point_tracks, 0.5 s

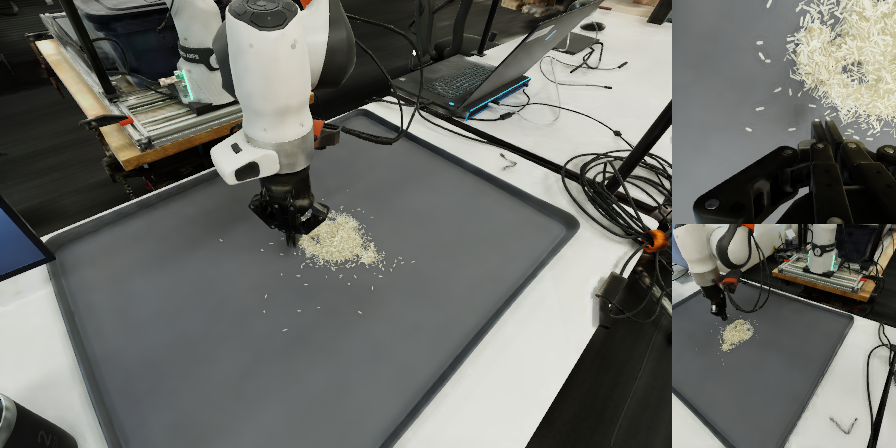R -74 25 567, -1 70 71, 97 16 -15, 5. Camera 454, 3 -70 -72
0: (286.2, 183.9, 0.482)
1: (286.3, 237.1, 0.569)
2: (300.2, 239.6, 0.565)

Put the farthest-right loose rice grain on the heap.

0: (313.8, 171.0, 0.501)
1: (309.7, 224.0, 0.588)
2: (320.2, 226.5, 0.585)
